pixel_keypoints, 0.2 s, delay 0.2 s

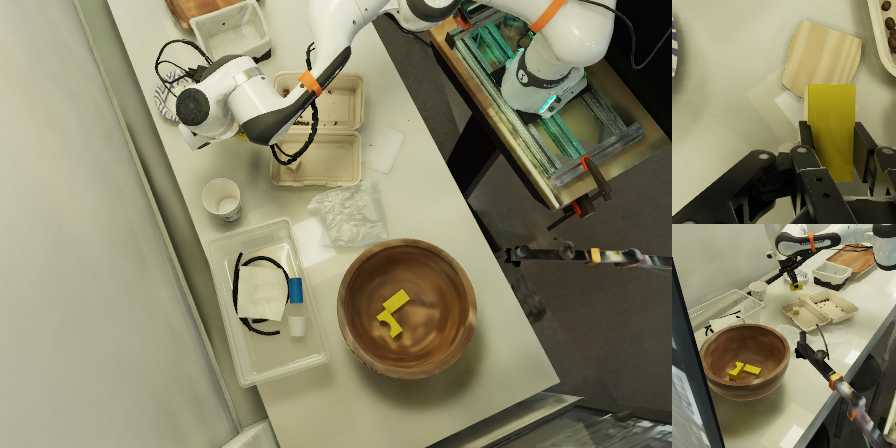R -230 -237 1309, 9 -7 99, 96 26 -7, 29. Camera 1296, 0 -25 -97

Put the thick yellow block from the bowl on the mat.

R398338509407346507415348509
